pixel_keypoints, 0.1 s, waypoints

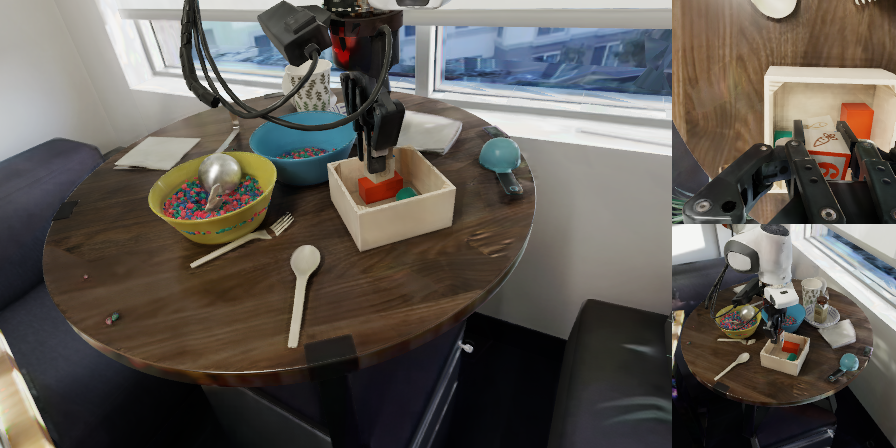R 43 -82 519, 9 79 60, -30 -56 78, 31. Camera 362, -10 -79 -61

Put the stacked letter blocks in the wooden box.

R533301551541444570535432522
